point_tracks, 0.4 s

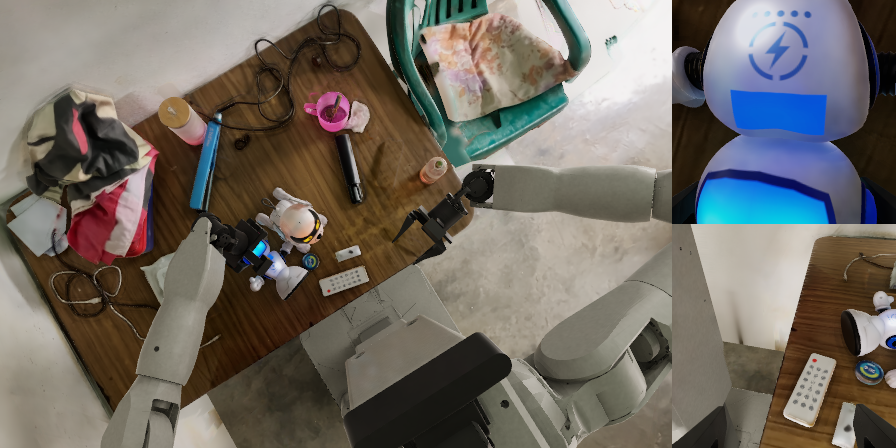R 159 58 1114, -69 68 26, -69 -73 6, 64. L -209 67 1276, 31 24 92, -61 79 0, 77. Camera 1314, 0 -8 -100
0: (446.6, 213.6, 1.084)
1: (419.7, 263.7, 1.112)
2: (393.6, 236.3, 1.117)
10: (231.3, 240.3, 1.166)
11: (243.3, 265.1, 1.276)
12: (266.4, 235.0, 1.276)

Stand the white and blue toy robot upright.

0: (446.7, 213.5, 1.084)
1: (419.9, 263.8, 1.112)
2: (393.6, 236.0, 1.117)
10: (222.2, 255.2, 1.119)
11: (236.8, 269.3, 1.234)
12: (250.7, 251.4, 1.234)
